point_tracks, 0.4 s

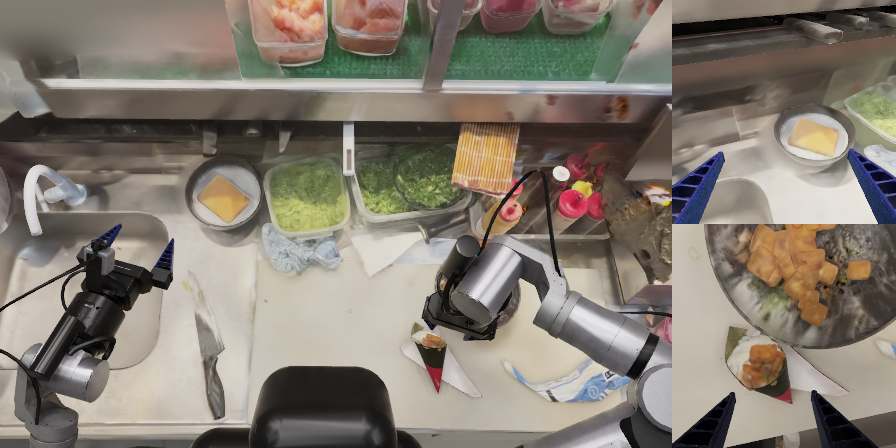R 213 200 1083, -4 38 92, 95 30 -8, 62. L -355 21 1072, 26 -77 58, 96 26 -9, 103. Camera 1211, 1 -40 -92
0: (465.2, 316.0, 0.972)
1: (428.5, 324.2, 1.086)
2: (470.8, 337.9, 1.079)
10: (113.1, 289.9, 1.003)
11: (175.7, 244.3, 1.067)
12: (113.6, 226.8, 1.078)

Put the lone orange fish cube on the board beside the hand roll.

0: (481.6, 287.2, 0.996)
1: (456.2, 295.6, 1.118)
2: (486.4, 328.2, 1.083)
